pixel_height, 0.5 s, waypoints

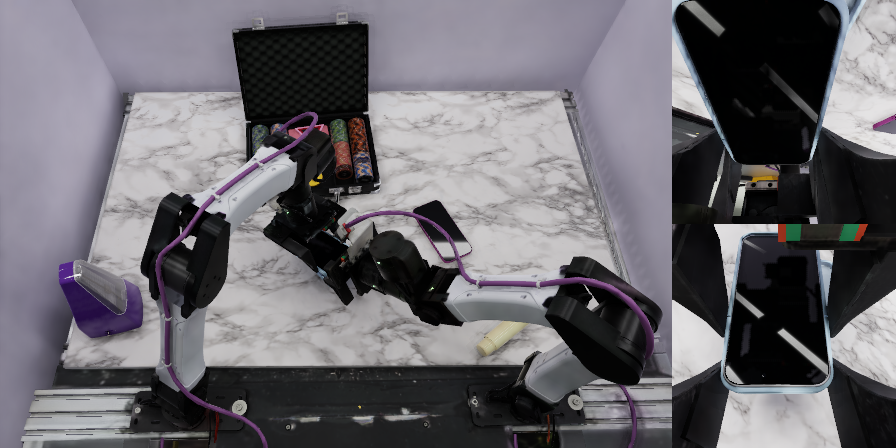R 11 871 410, -69 46 56, 64 1 77, 75. L -19 864 436, 16 97 -16, 65 1 76, 75. Camera 954, 0 87 50, 100 0 0

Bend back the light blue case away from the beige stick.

R341269072533500537486 L325252092499500499486
